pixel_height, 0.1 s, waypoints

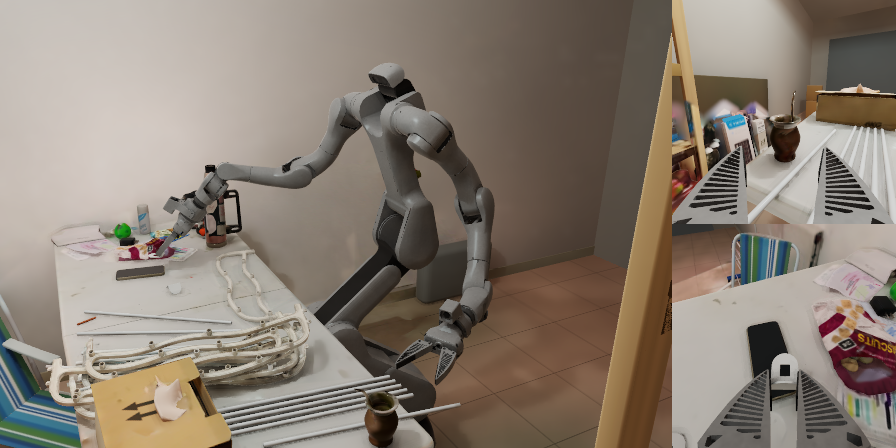R -659 857 2059, -65 76 -1, -1 0 100, 35. L 201 840 1243, -59 14 -79, -80 0 60, 98. Base. Camera 941, 0 34 94, 100 0 0

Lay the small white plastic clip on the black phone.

R161251083500500499496 L418372100501501500501 B501490511
